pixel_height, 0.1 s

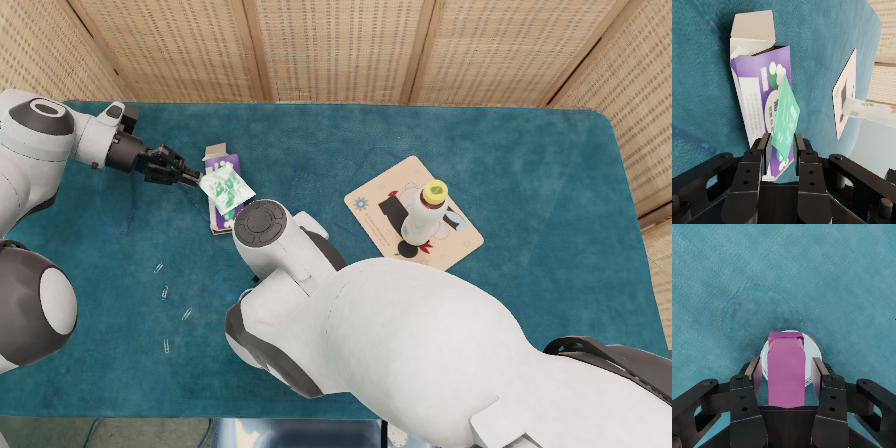R -98 811 190, 1 100 0, 70 -1 -71, 44. L -314 770 405, 82 56 -13, 57 -82 2, 22. Camera 842, -1 93 36, 100 1 0

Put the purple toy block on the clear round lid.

R290280056500500501508 L186180062500501503506
